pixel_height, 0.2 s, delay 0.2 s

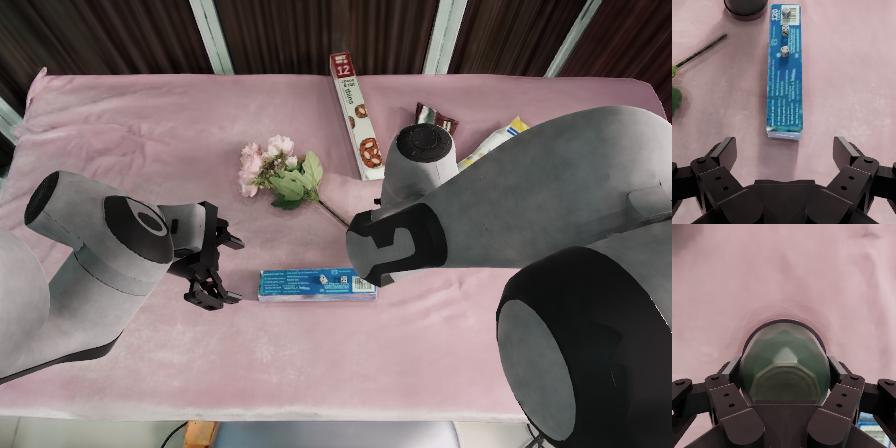R 101 833 336, 0 100 -1, 3 -1 -100, 69. L -179 760 254, 50 87 2, 3 0 -100, 85. Camera 872, -2 91 41, 100 2 0

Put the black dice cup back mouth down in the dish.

R398242038500500500516 L237271112500500500499
